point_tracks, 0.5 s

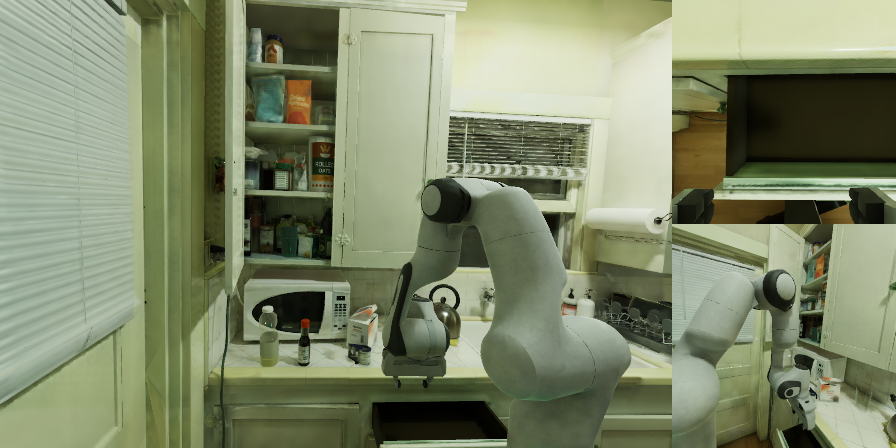R 244 514 866, -5 99 11, 100 5 6, 78. Camera 600, 4 -100 -6
0: (415.1, 348.6, 0.852)
1: (397.0, 383.4, 0.863)
2: (426.7, 383.8, 0.868)

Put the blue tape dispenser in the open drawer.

0: (381.5, 321.1, 0.955)
1: (365.6, 352.6, 0.965)
2: (392.5, 353.2, 0.971)
